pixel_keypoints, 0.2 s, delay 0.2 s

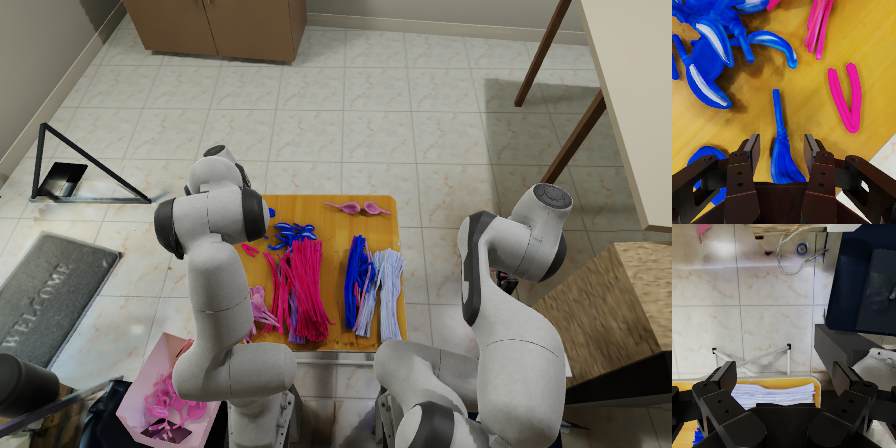R 391 125 1026, -1 54 84, -4 84 -54, 85. L -282 4 1436, 22 66 72, -74 59 -32, 40. Camera 1247, -1 -53 -85

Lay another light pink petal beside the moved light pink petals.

R674540500653545502660607498 L405457463409504462426486467
